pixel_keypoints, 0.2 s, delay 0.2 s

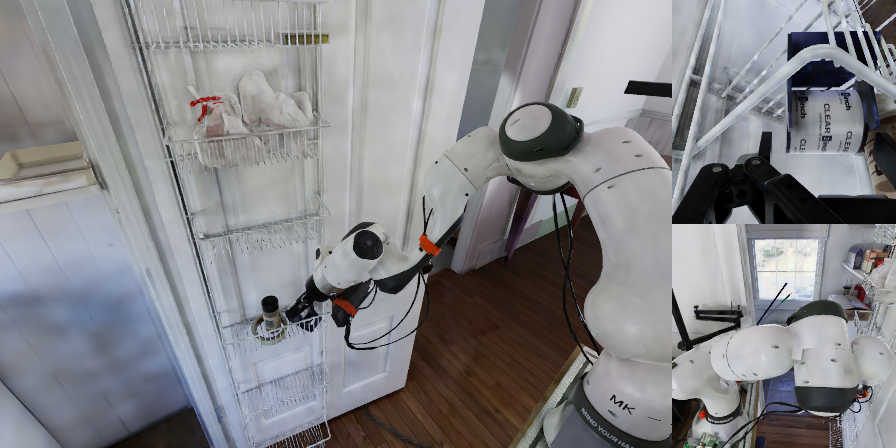R -103 228 900, -49 55 68, -53 44 -73, 76. Camera 647, 0 -85 -52

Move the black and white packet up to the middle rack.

R481597505467616483458629528
